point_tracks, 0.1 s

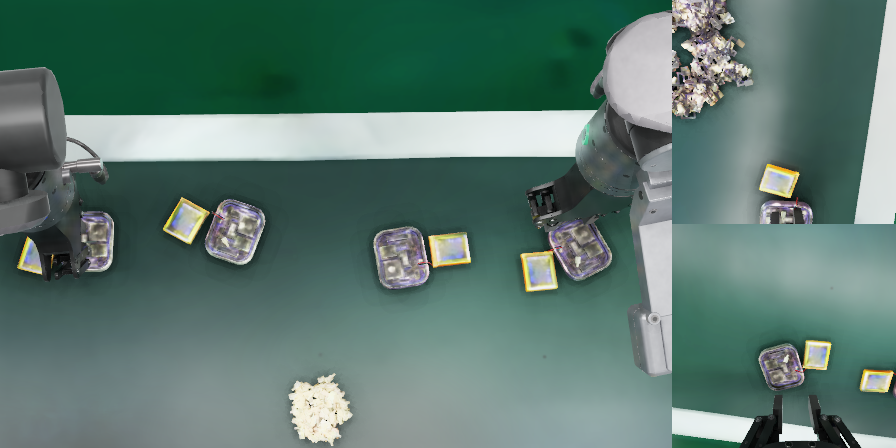R 184 -7 835, -2 23 97, -99 16 -6, 23. L -210 12 856, -2 24 97, -12 -97 23, 13. Camera 857, 1 -23 -97
0: (611.4, 171.8, 0.719)
1: (596.8, 210.3, 0.836)
2: (543.3, 219.2, 0.834)
10: (38.0, 200.4, 0.740)
11: (75.0, 219.2, 0.860)
12: (77.5, 258.2, 0.852)

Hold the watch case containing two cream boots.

0: (611.3, 172.0, 0.719)
1: (597.4, 210.4, 0.837)
2: (542.9, 219.4, 0.834)
10: (40.3, 201.9, 0.743)
11: (77.0, 220.4, 0.863)
12: (79.3, 258.7, 0.856)
